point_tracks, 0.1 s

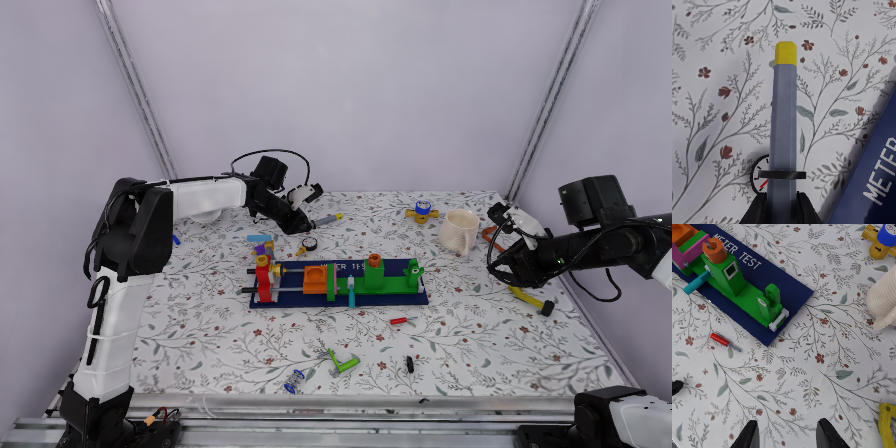R 310 76 610, -42 25 87, 76 -43 49, 33. L -82 5 876, 55 35 76, 54 54 -64, 16. Camera 660, -2 -77 -64
0: (564.6, 253.4, 0.505)
1: (491.6, 271.0, 0.597)
2: (505.7, 257.4, 0.623)
10: (275.6, 208.6, 0.785)
11: (309.2, 229.3, 0.864)
12: (302.9, 222.2, 0.887)

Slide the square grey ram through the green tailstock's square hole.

0: (564.6, 253.7, 0.505)
1: (491.6, 271.1, 0.597)
2: (505.6, 257.6, 0.623)
10: (270.5, 211.3, 0.747)
11: (306.8, 234.4, 0.819)
12: (304.5, 229.6, 0.833)
